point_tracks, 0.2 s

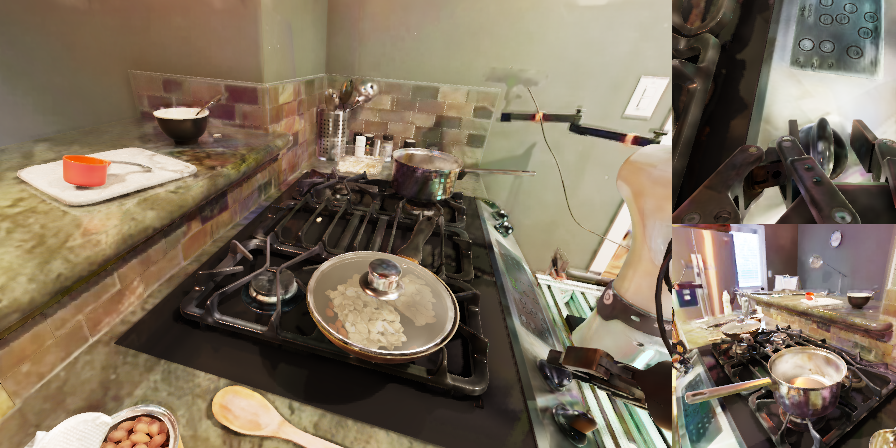R 335 205 472, -29 13 95, 82 54 18, 44. Camera 387, 6 -88 -48
0: (671.5, 395.9, 0.358)
1: (551.4, 354.8, 0.466)
2: (582.0, 374.9, 0.478)

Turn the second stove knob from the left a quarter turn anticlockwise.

0: (692.3, 387.7, 0.345)
1: (563.5, 347.4, 0.453)
2: (595.0, 368.5, 0.464)
